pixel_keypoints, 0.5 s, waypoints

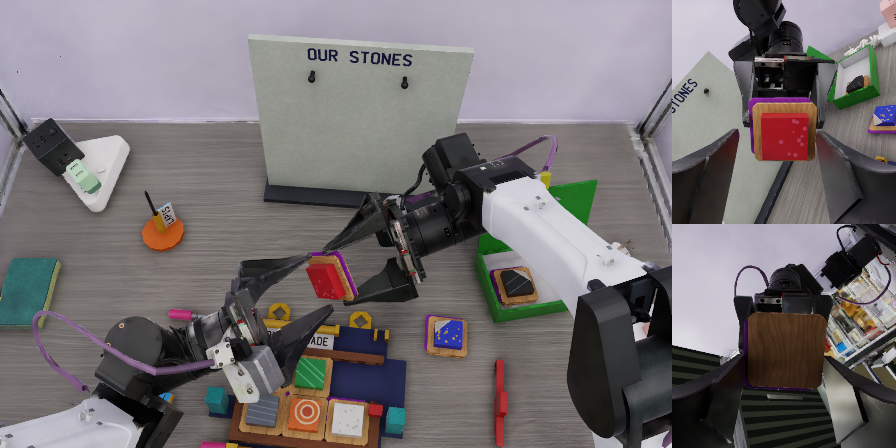R 8 55 721, -94 35 4, 34 90 26, 61. L -26 73 694, 92 -39 4, 37 90 24, 61. Camera 861, 1 -54 -84

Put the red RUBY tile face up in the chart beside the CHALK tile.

R603517501501547508513593494 L384659507495645509467547510
